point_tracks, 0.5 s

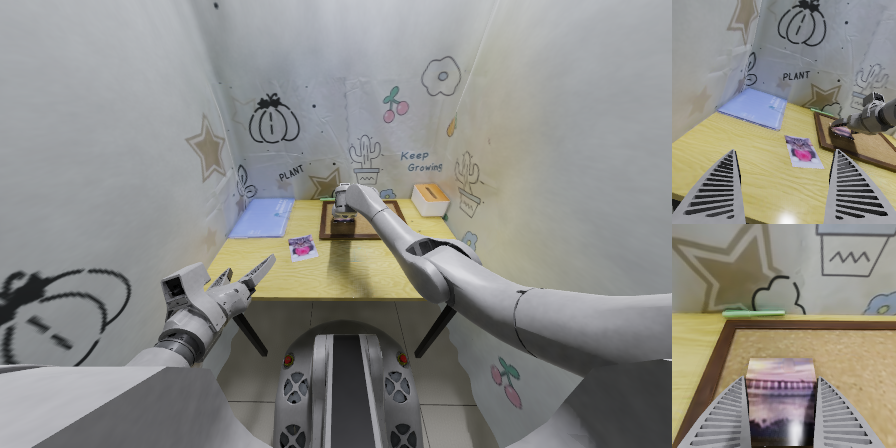R 40 -50 912, 3 7 100, 100 0 -3, 87. L -230 111 507, 1 -30 96, 95 -31 -10, 119. Camera 572, -2 -78 -63
0: (344.8, 210.1, 0.792)
1: (333.3, 213.7, 0.913)
2: (355.3, 213.6, 0.910)
10: (225.8, 294.4, 0.392)
11: (274.4, 257.8, 0.500)
12: (228.1, 272.6, 0.514)

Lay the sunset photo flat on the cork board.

0: (345.0, 210.7, 0.800)
1: (333.8, 214.0, 0.921)
2: (355.2, 213.9, 0.918)
10: (225.8, 294.4, 0.392)
11: (274.5, 257.7, 0.500)
12: (228.0, 272.6, 0.514)
